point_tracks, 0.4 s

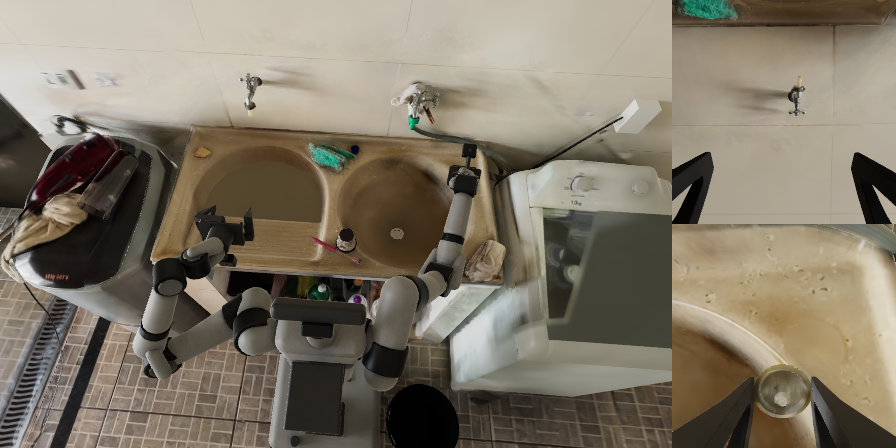R 430 -177 1368, 11 -28 95, 99 13 -8, 35. L -265 -33 996, 7 -64 76, -100 -8 2, 89. Camera 1182, 0 -47 -88
0: (465.9, 179.1, 1.254)
1: (451.0, 172.3, 1.370)
2: (466.8, 174.2, 1.366)
10: (218.1, 243.0, 0.904)
11: (210.8, 209.3, 0.997)
12: (253.3, 212.5, 0.994)

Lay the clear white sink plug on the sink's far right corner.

0: (471.8, 176.2, 1.290)
1: (463.6, 168.3, 1.402)
2: (469.2, 169.3, 1.400)
